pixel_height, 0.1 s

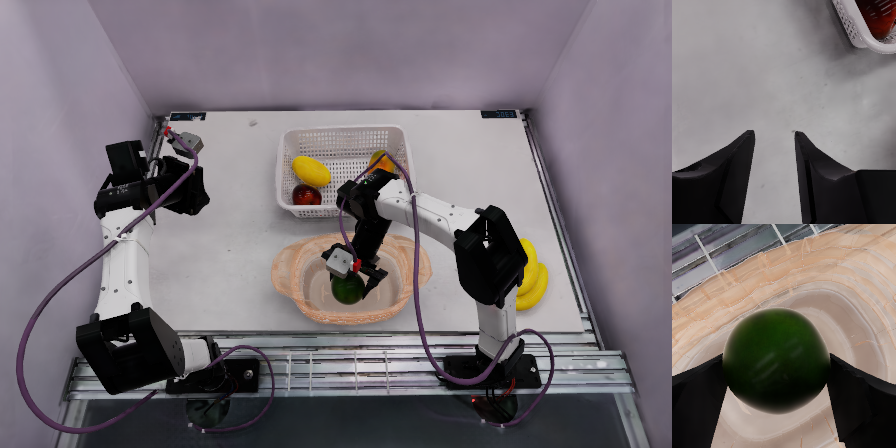R 9 841 333, -42 62 -67, -86 -5 50, 74. L -314 744 508, 31 65 69, 91 -1 -41, 35. Camera 959, -2 86 50, 100 2 0

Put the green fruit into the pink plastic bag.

R349293086500499494460 L198195215500500500499
